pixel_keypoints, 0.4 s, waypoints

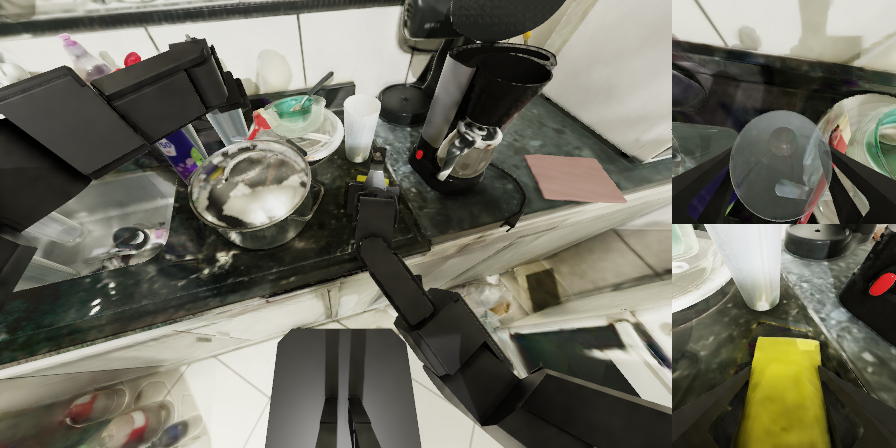R 85 -82 525, 11 -39 91, 99 10 -8, 74. L -282 -281 536, -23 0 97, 91 -36 22, 83. Base. Camera 579, 0 -51 -86

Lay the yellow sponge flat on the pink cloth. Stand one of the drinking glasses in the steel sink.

R554466326527440365567445365 L350213340394277376353290377 B500499500
